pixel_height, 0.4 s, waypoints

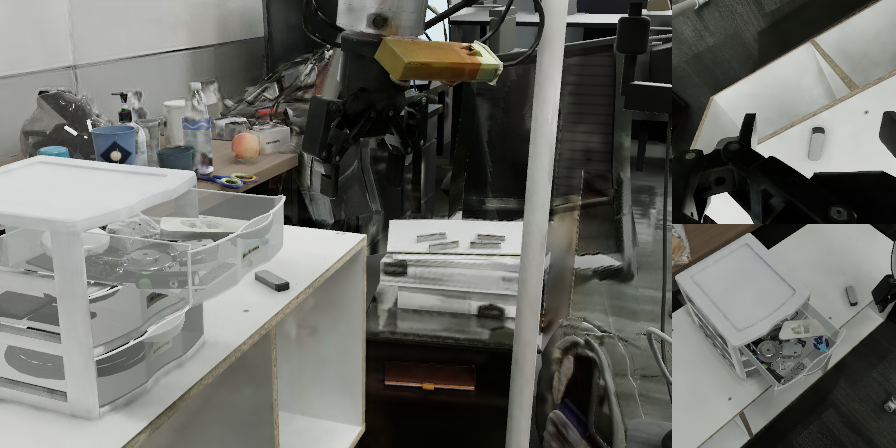R 27 231 859, -9 99 4, -77 -5 -63, 88. Camera 363, 0 30 96, 100 0 0

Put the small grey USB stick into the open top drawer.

R288196115510507501500
